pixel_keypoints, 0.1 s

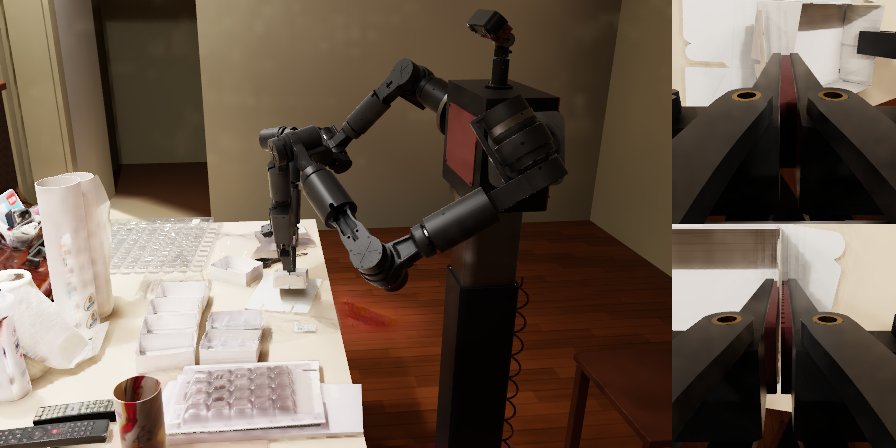R -121 123 1720, 0 100 1, 1 -1 100, 1. L -121 101 1564, 0 70 71, 1 -71 70, 0. Camera 745, 0 -94 -34

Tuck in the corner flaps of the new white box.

R456502499456568496457567501 L448515491451561492450570492
